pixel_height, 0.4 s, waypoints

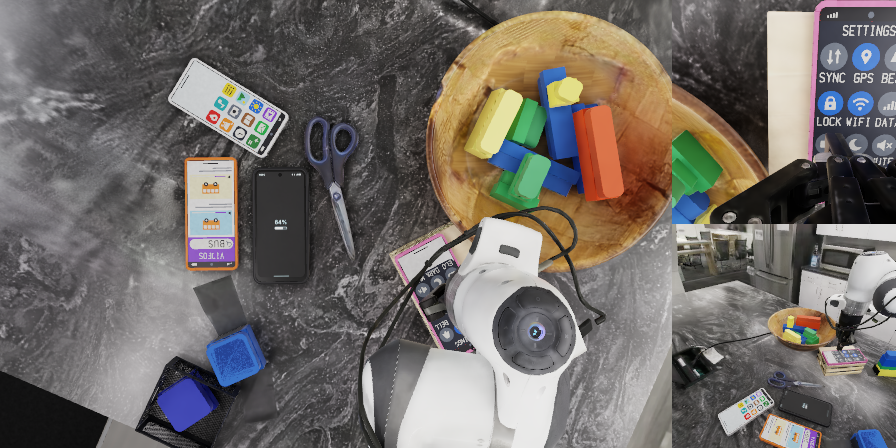R 167 874 -85, 2 100 2, -88 2 -47, 0. Camera 972, 0 100 -1, 100 0 0

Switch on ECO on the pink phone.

R455277096497500501500
